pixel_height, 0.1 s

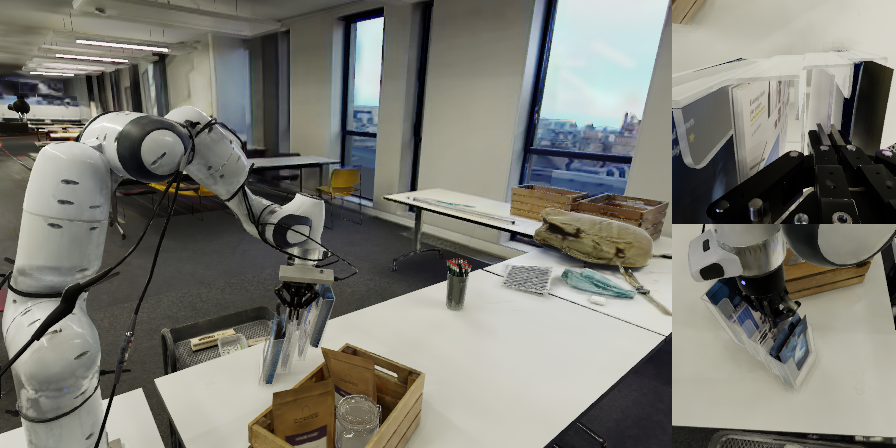R -103 542 1007, -13 99 -2, -98 -13 -15, 3. Camera 715, 1 26 96, 100 -3 0

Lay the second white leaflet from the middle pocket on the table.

R298297233499500499497
